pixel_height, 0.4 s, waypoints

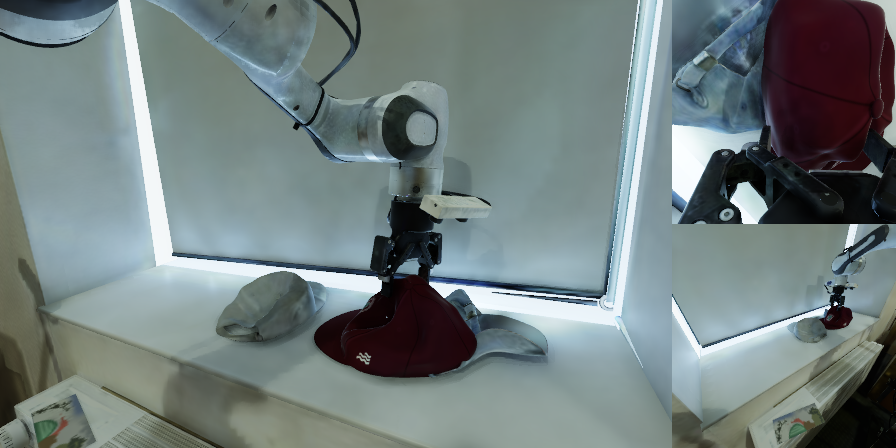R 110 248 549, -10 99 -7, -82 -13 -56, 87. Camera 339, -1 21 98, 100 5 0

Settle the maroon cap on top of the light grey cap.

R405292091500500500496
